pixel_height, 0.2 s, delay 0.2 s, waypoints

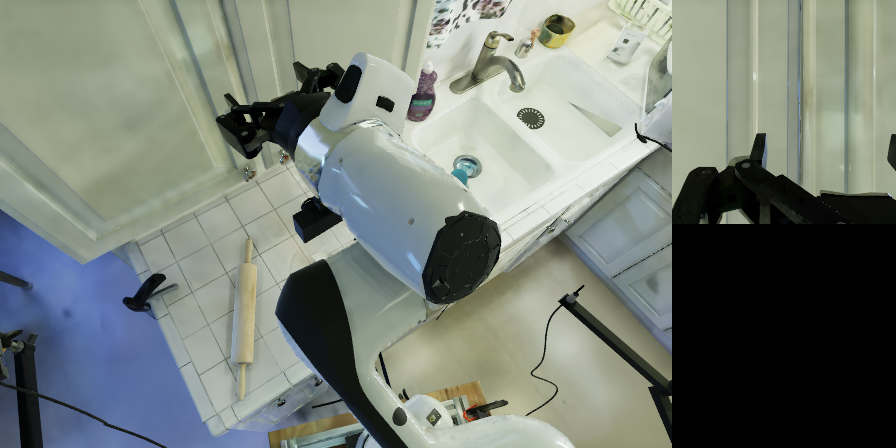R -89 385 380, -51 33 80, -84 0 -54, 83. Camera 1201, 0 89 45, 100 0 0

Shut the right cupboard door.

done
